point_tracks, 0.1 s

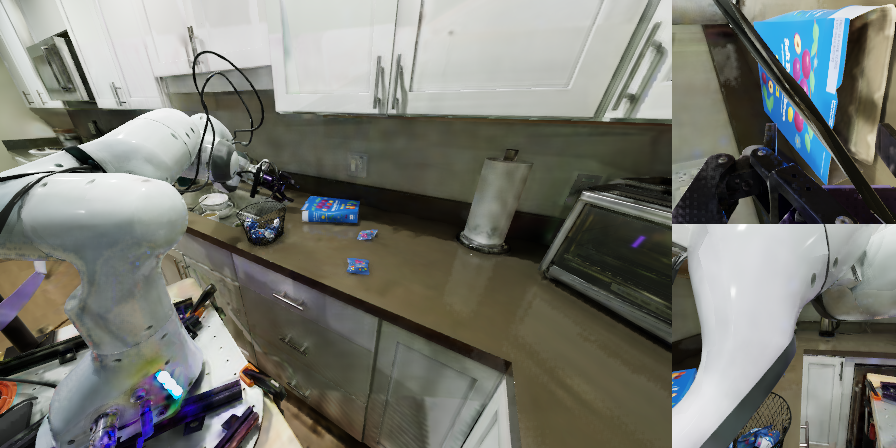R -188 -141 1051, 91 41 4, -38 80 46, 73. Camera 448, 1 -89 -45
0: (271.7, 183.0, 1.046)
1: (298.6, 185.0, 1.030)
2: (292.6, 202.2, 1.073)

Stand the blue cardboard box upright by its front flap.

0: (272.8, 184.3, 1.046)
1: (299.6, 186.4, 1.030)
2: (293.6, 203.6, 1.072)
